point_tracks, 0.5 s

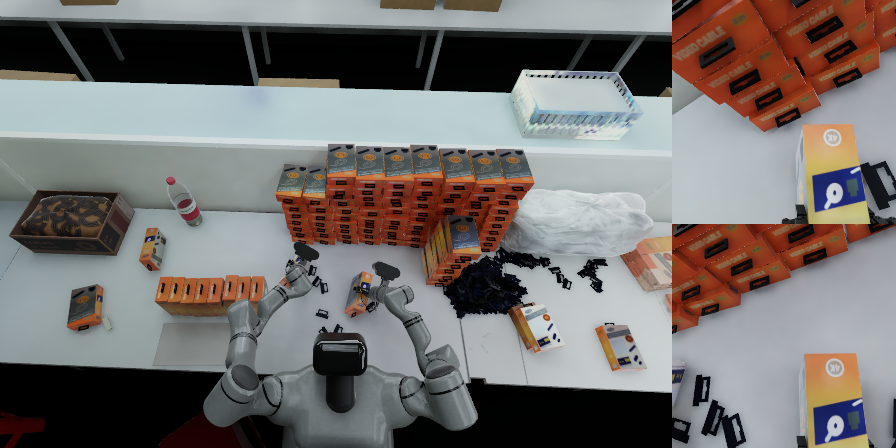R 102 270 1388, -29 14 95, 89 41 21, 46. L -160 173 1450, -12 -1 99, 82 56 11, 46. Camera 1395, 0 -54 -84
0: (373.7, 293.9, 1.275)
1: (354.5, 289.4, 1.381)
2: (369.2, 295.5, 1.395)
10: (297.7, 270.0, 1.331)
11: (303.9, 270.4, 1.453)
12: (290.5, 261.6, 1.446)

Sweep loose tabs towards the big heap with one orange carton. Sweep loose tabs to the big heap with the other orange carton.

0: (401.9, 300.3, 1.263)
1: (382.1, 296.2, 1.371)
2: (393.0, 300.7, 1.382)
10: (323.4, 280.5, 1.306)
11: (326.5, 279.1, 1.428)
12: (316.5, 272.2, 1.424)
